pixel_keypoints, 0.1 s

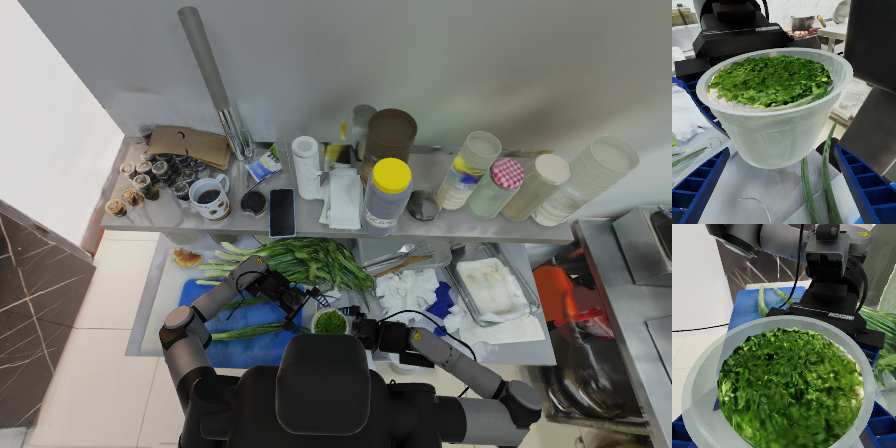R -19 332 1044, -95 -1 33, 16 -88 45, 98. L -54 322 1081, 77 64 -2, -60 71 -37, 101. Camera 1222, 1 -45 -89

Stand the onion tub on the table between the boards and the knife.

R535668497496681506500644489 L451609503467668502492619505
